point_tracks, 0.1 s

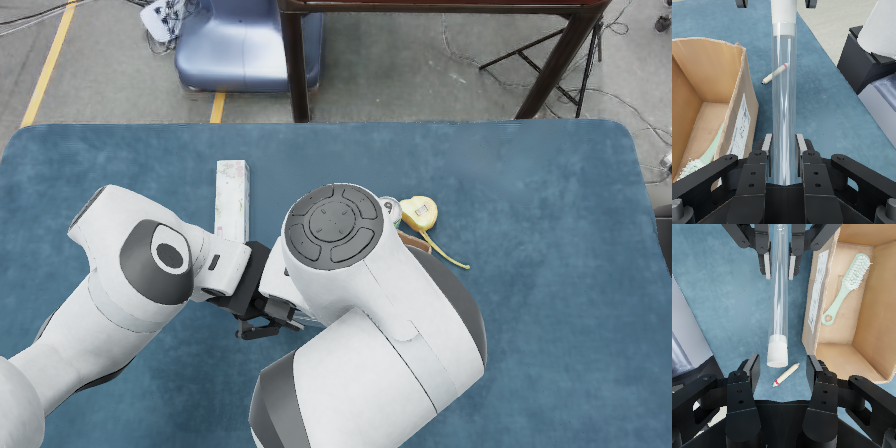R 27 129 603, 9 39 91, 30 -89 35, 43. L -64 141 695, 67 48 57, -32 87 -37, 19. Camera 873, 1 -39 -92
0: (350.9, 298.1, 0.493)
1: (349.5, 342.5, 0.592)
2: (362.5, 297.7, 0.614)
10: (233.4, 283.1, 0.627)
11: (290.5, 326.7, 0.688)
12: (299.3, 303.0, 0.702)

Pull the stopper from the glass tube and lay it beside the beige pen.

0: (344.6, 297.4, 0.495)
1: (342.1, 343.5, 0.593)
2: (356.5, 299.3, 0.616)
10: (233.4, 283.1, 0.627)
11: (292.7, 321.0, 0.691)
12: (297.2, 308.6, 0.699)
